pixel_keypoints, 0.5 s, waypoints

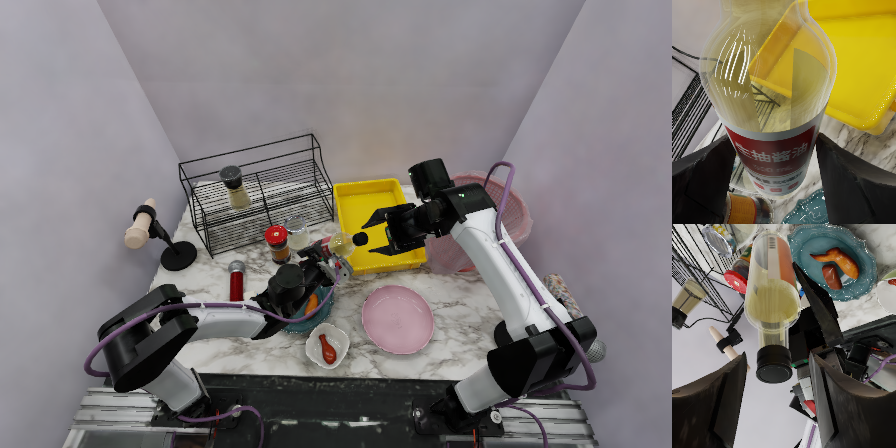R 84 31 698, -46 27 85, 26 95 -16, 52. L -21 74 809, 56 -60 56, 63 75 18, 64. Camera 846, 0 -63 -78

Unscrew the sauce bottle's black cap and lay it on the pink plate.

R571502469530496470539547470 L464589500497550495487532505
